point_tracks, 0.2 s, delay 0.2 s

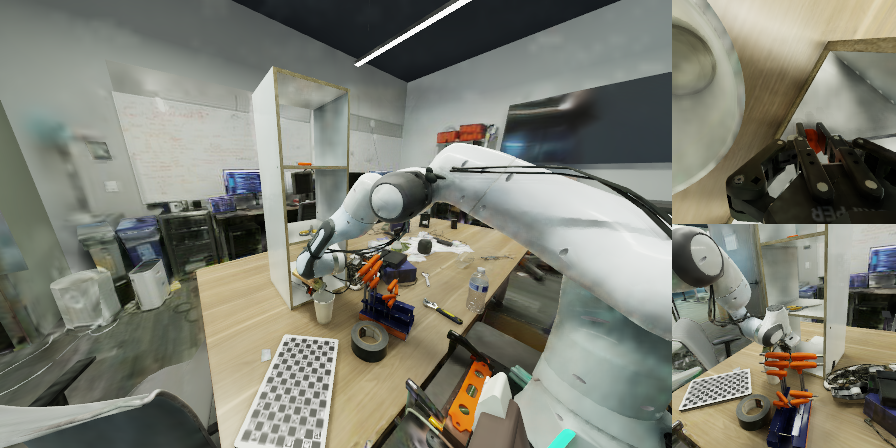R -122 322 906, -25 85 46, -86 -42 30, 21. Camera 597, 0 -96 -27
0: (315.3, 273.8, 0.850)
1: (313.6, 294.7, 0.900)
2: (306.6, 290.1, 0.912)

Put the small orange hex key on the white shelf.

0: (311.7, 275.0, 0.854)
1: (308.4, 294.7, 0.906)
2: (305.0, 292.5, 0.911)
